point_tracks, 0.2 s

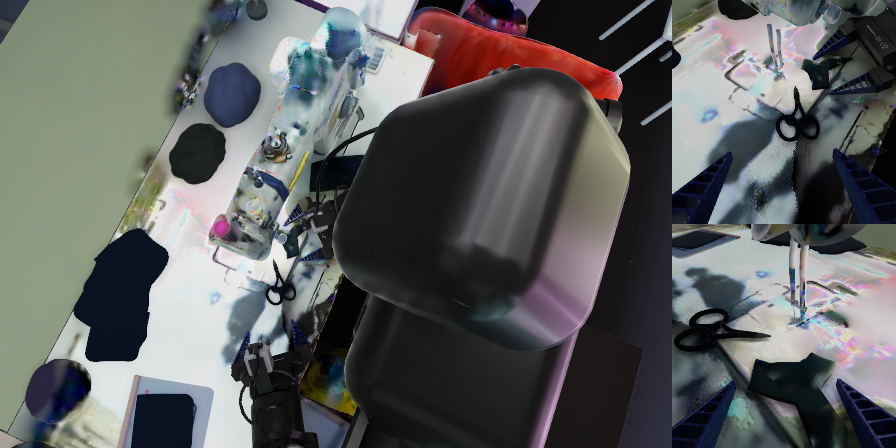R -104 44 898, -81 46 35, -43 -89 16, 95. L -140 226 766, -21 -65 73, 97 -25 5, 96. Camera 899, 0 -18 -98
0: (333.3, 219.2, 0.856)
1: (304.0, 262.5, 0.889)
2: (284.8, 221.2, 0.907)
10: (275.4, 384.8, 0.679)
11: (297.0, 322.6, 0.770)
12: (244.0, 337.0, 0.763)

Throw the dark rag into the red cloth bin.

0: (333.4, 219.0, 0.856)
1: (304.0, 262.1, 0.889)
2: (285.0, 221.1, 0.907)
10: (275.2, 384.8, 0.679)
11: (297.0, 322.6, 0.770)
12: (243.7, 337.0, 0.763)
